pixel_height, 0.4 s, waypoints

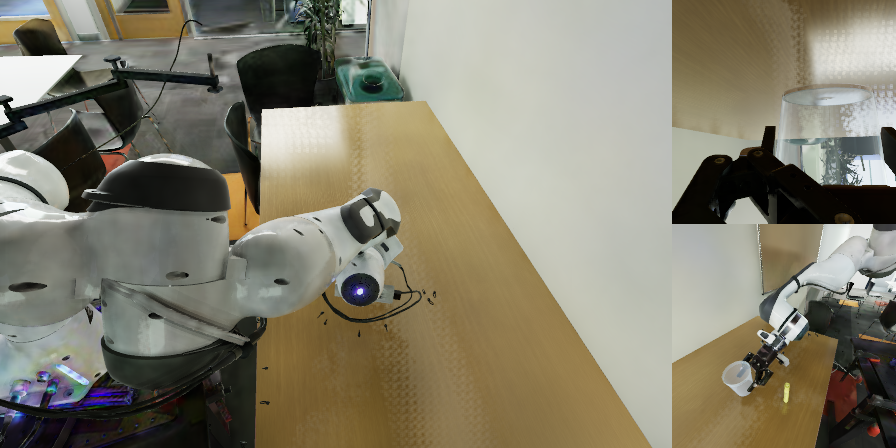R 88 719 677, 11 52 85, -99 -2 15, 77. Camera 798, 1 70 71, 100 -1 0

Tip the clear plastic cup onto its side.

R367258088451508510501
